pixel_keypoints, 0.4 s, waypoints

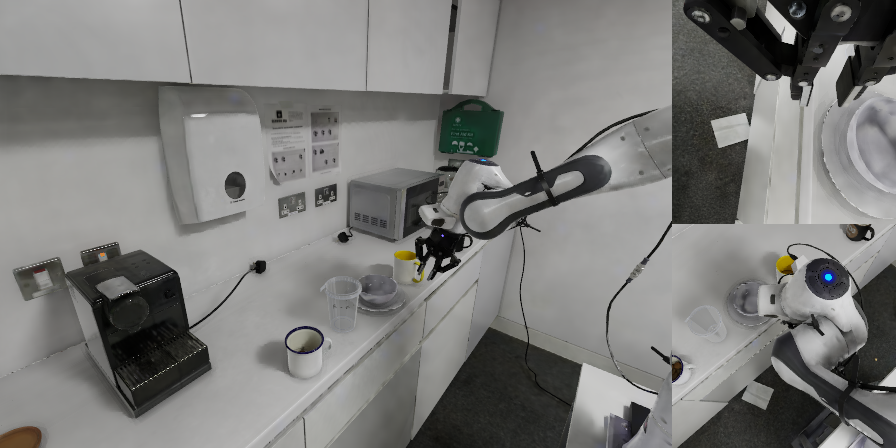R 254 139 916, -24 83 50, -77 -48 42, 26. Camera 601, 0 -94 -35

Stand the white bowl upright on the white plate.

R605520501597579499580564502
